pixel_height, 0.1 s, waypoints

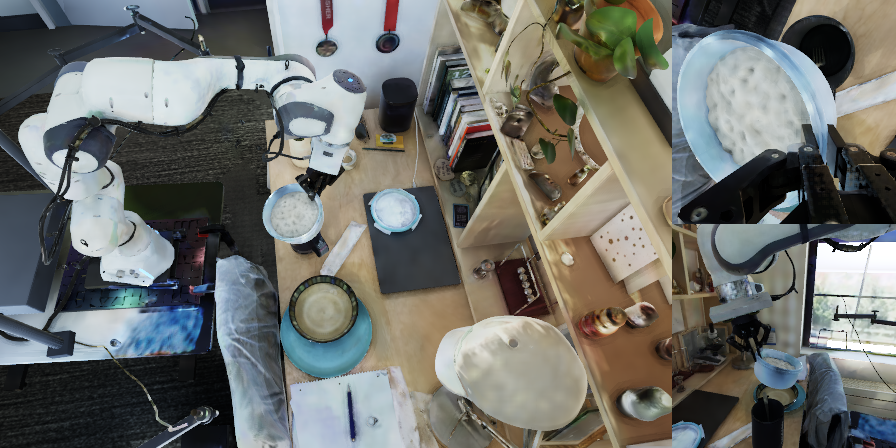R -58 934 564, -24 96 -14, 80 28 53, 13. Camera 1273, 0 89 46, 100 0 0

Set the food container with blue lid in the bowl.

R323230304495499505487
